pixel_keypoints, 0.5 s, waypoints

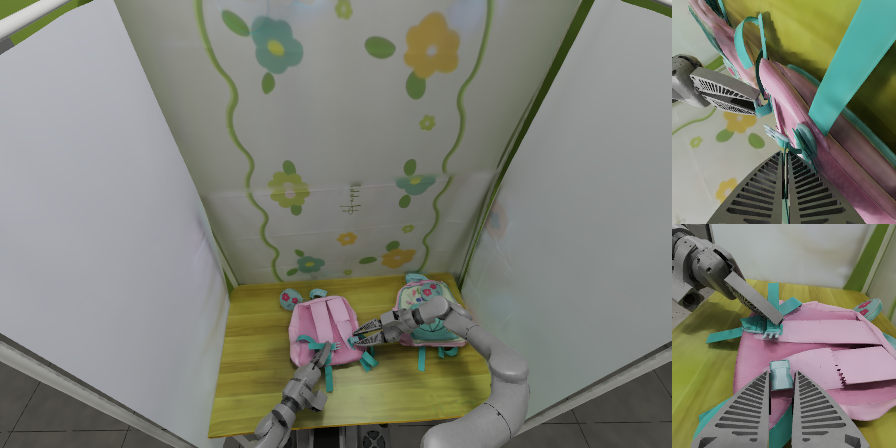R 81 431 1220, -82 44 36, -15 -78 60, 28. L -32 445 1189, 44 -47 76, -58 50 64, 3. Camera 1259, 1 -68 -73

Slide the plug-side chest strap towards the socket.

R547654488522674505521666491 L474721500490681497491681503
